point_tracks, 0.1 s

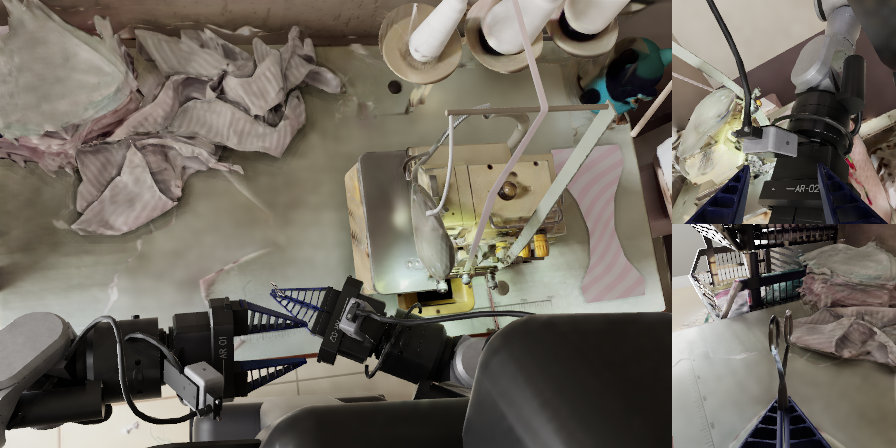R -82 98 885, -93 -35 5, 35 -90 27, 4. L -43 141 751, 97 -3 24, -4 96 27, 46. Camera 1012, 20 -18 -96
0: (357.9, 325.5, 0.879)
1: (273.9, 302.4, 0.882)
2: (280.3, 286.5, 0.888)
10: (195.2, 351.0, 0.723)
11: (298.6, 368.8, 0.760)
12: (300.0, 317.9, 0.742)

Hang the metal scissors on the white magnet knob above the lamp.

0: (357.9, 325.5, 0.879)
1: (274.4, 301.1, 0.882)
2: (279.8, 287.8, 0.887)
10: (188.9, 342.1, 0.723)
11: (287.0, 362.7, 0.775)
12: (296.2, 319.0, 0.744)
